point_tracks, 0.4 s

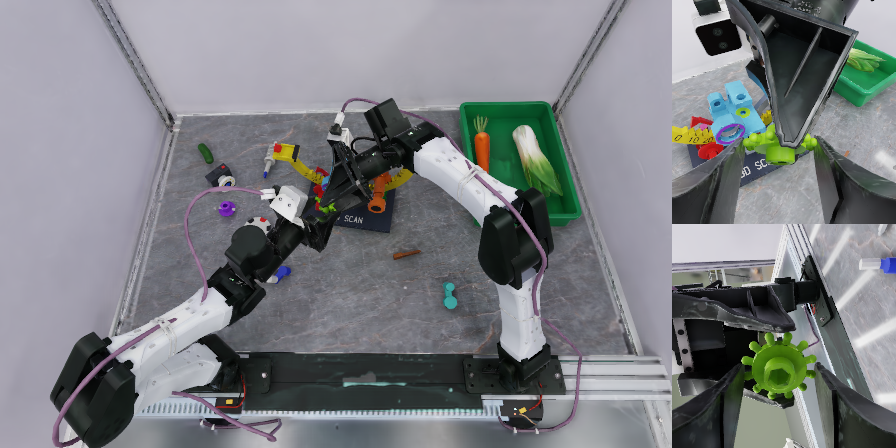R -13 -40 834, -88 45 16, 30 26 92, 53. L -22 -35 830, 63 -72 30, 77 51 -39, 53. Camera 948, -4 -48 -88
0: (383.9, 175.6, 0.815)
1: (323.1, 198.0, 0.801)
2: (334.7, 209.3, 0.867)
10: (284.1, 251.4, 0.793)
11: (339.2, 215.4, 0.815)
12: (310.8, 197.1, 0.844)

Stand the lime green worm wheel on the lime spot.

0: (384.1, 175.5, 0.815)
1: (324.5, 199.2, 0.805)
2: (333.5, 208.5, 0.859)
10: (284.7, 251.6, 0.794)
11: (342.4, 217.3, 0.813)
12: (309.0, 195.8, 0.847)
